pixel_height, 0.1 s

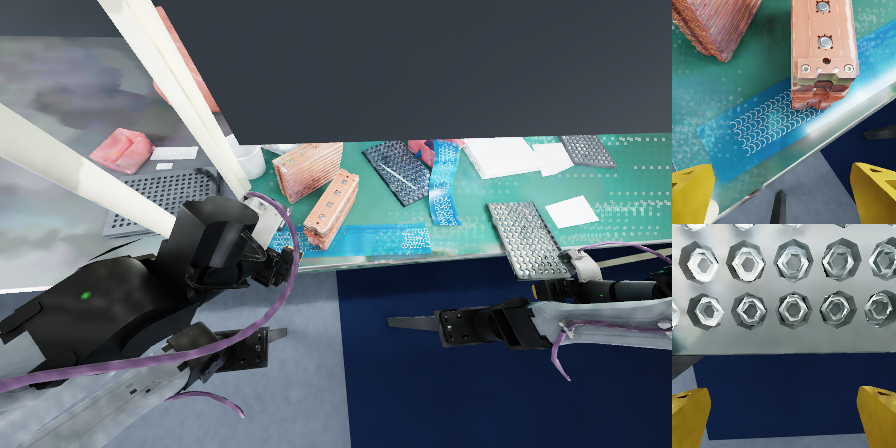R 611 540 71, -1 98 20, 100 0 4, 81. L -102 388 138, 29 78 56, 89 0 -46, 76. Camera 557, 4 90 43, 100 -5 0

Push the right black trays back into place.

R550285017499500500501 L276243169500500500501
